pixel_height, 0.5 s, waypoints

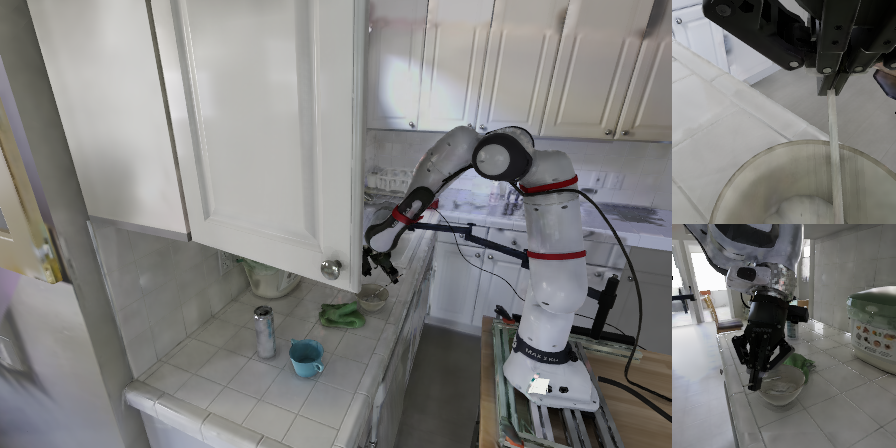R 215 655 1084, 46 88 14, 34 -2 -94, 4. Camera 956, 0 37 93, 100 0 0

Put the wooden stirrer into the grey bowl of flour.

R393285277502502501499
